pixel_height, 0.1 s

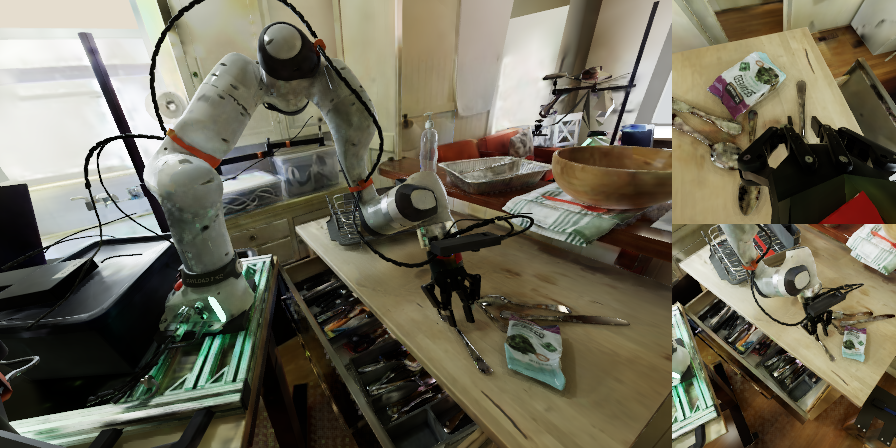R 231 464 419, 11 80 -59, -98 0 -19, 35. Camera 500, -5 43 90, 99 11 0

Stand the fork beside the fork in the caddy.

R461324020502501500499
